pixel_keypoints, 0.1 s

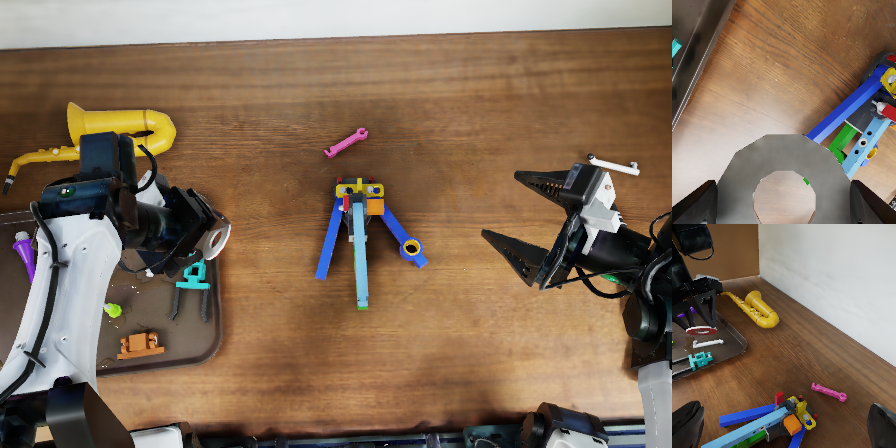R 192 -18 615, -82 -44 37, 55 -80 25, 78. L -178 18 783, 44 11 89, 63 -74 -22, 61. Camera 890, 0 -36 -93

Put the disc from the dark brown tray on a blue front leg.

R762554525638541498669438508 L329487456417464442391521453
